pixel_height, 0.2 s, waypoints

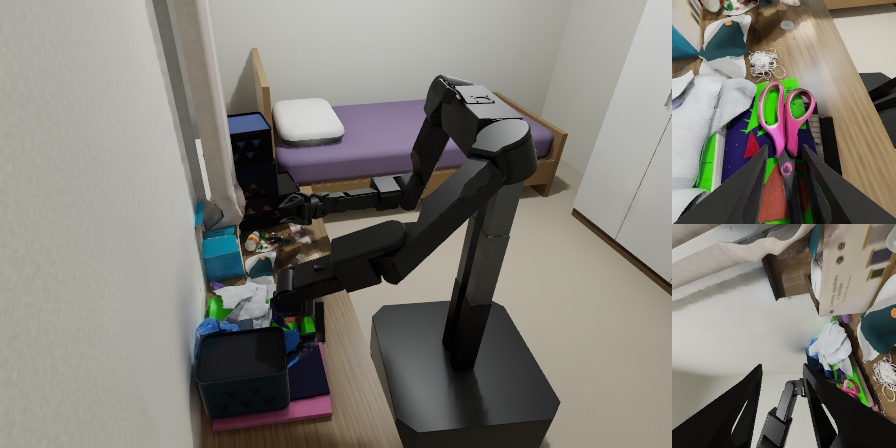R -167 742 1141, -74 -18 -65, 2 96 -29, 45. L -112 856 855, -2 75 66, 100 -1 4, 39. Camera 904, 0 56 83, 100 0 0

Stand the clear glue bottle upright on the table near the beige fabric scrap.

R276212166494521480499 L295305050501500500502
